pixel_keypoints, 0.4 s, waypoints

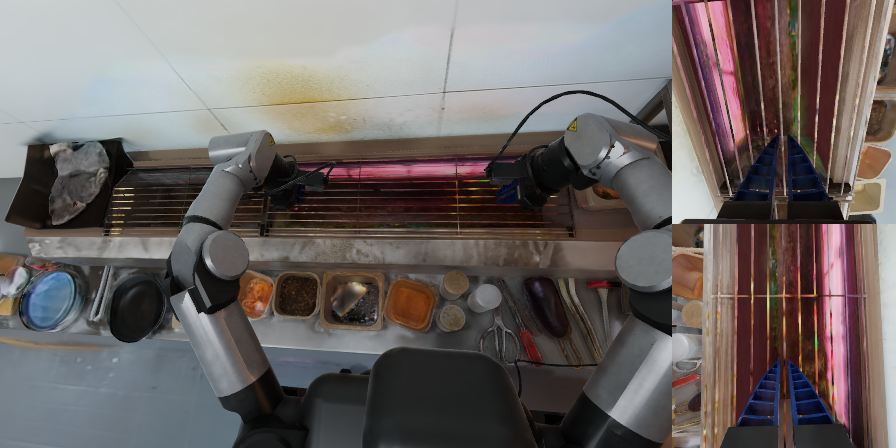R 399 -64 881, -22 27 94, 7 -96 29, 11. L -96 -69 981, 33 30 90, -7 95 -29, 11. Camera 1054, -19 -30 -94

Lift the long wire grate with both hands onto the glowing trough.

R702432497665466499665454497 L444434498464467499465456497
